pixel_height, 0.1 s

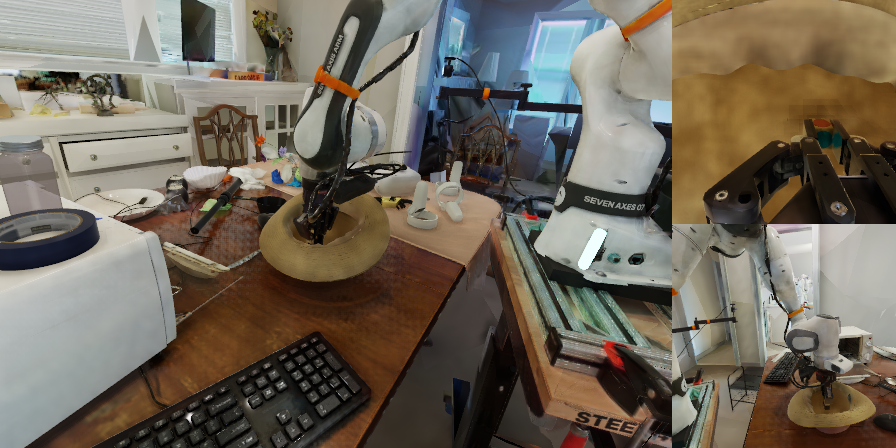R -22 373 690, -1 100 0, -59 0 -80, 19. Camera 414, 3 42 91, 100 -7 0

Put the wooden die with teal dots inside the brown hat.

R312247031499502499484
